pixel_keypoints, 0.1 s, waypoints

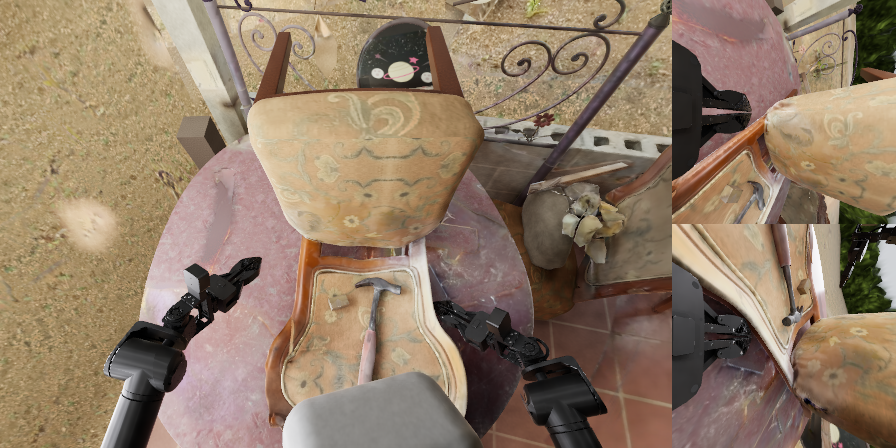R 287 234 891, -60 -27 75, 67 -69 29, 0. L -215 102 859, 51 -49 71, 85 43 -31, 0. Camera 960, -6 -47 -88

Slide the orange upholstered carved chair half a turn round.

R635658500593630498597621499 L390596499426557499420552499
